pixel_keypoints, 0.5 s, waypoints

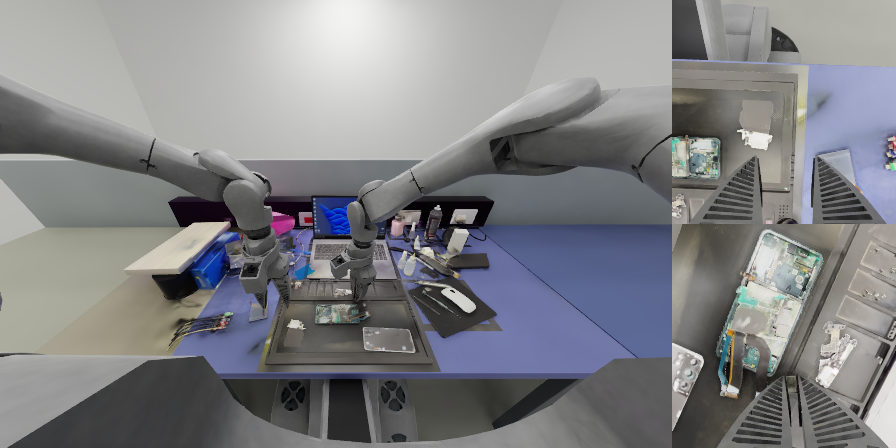R 73 256 661, 0 85 53, -44 -48 76, 10. L -174 228 545, 0 87 50, -100 2 -3, 56. Base. Camera 573, 0 -86 -51

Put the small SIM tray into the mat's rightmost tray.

R524567492523607498520601486 L433572501425618500455616501 B499500500
